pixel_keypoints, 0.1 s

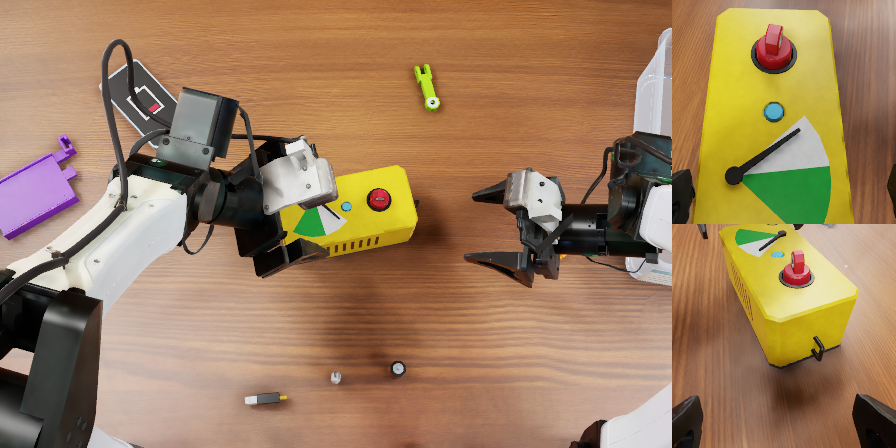R 165 4 875, -90 -3 44, 18 -93 31, 71. L -31 -11 871, 68 12 72, 22 91 -36, 93. Camera 906, 1 -31 -95

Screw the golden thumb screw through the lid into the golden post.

R748510500636558501646454499 L392456493484547495464408494
